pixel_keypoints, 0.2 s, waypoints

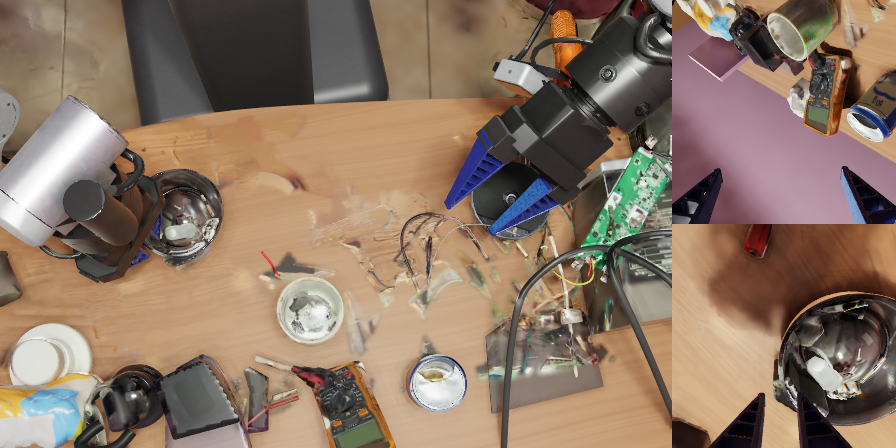R -221 24 983, 0 21 98, 46 -87 19, 22. L 141 -12 845, -68 63 38, 68 34 65, 76. Camera 1047, 0 -21 -98

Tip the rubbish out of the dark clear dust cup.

R290501512307554511323513510 L731365501662505499611457502
